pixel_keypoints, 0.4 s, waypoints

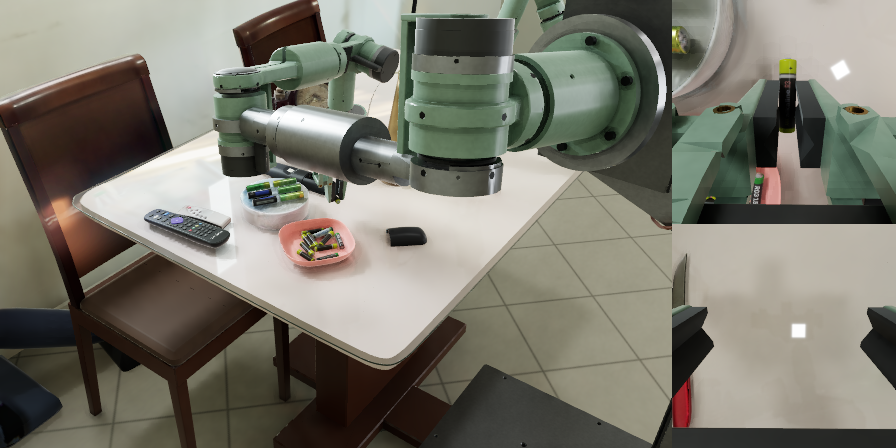R 316 -273 1601, -22 72 66, 59 -44 67, 75. L -2 -64 1385, -5 71 71, 93 -22 28, 9. Camera 777, 0 -83 -55

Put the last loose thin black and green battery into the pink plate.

R653259500 L472422445477495444465498446
